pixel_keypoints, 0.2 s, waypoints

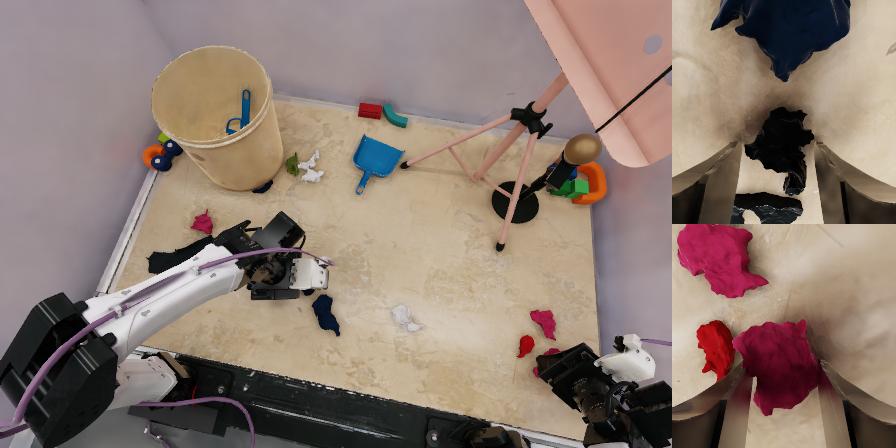R 449 295 659, 31 -20 93, 75 65 -11, 45. L -147 125 732, 16 34 93, -2 94 -34, 52. Camera 751, 0 -33 -94

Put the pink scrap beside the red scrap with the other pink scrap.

R741781486697692491735740488 L415565500436591510437573490
